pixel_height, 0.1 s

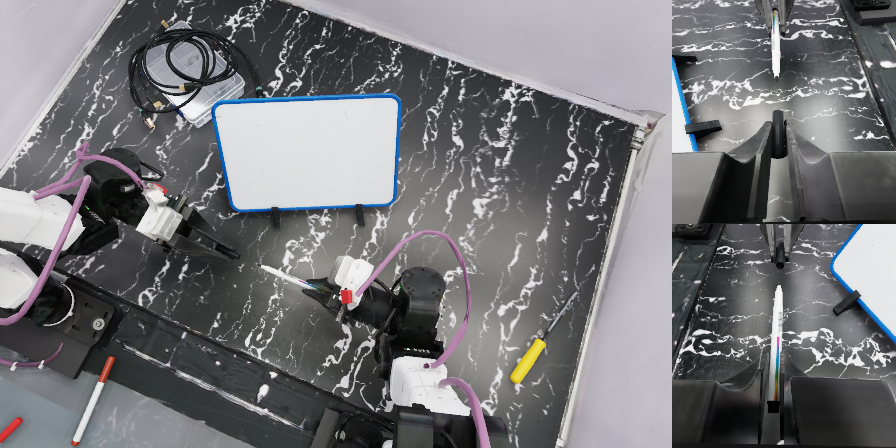R -29 742 130, -91 16 38, 39 0 92, 9. L -175 742 190, 91 14 -40, -41 5 -91, 13. Camera 822, 1 95 30, 100 -1 0

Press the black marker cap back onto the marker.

R312287080500500500491 L230254084493496506487
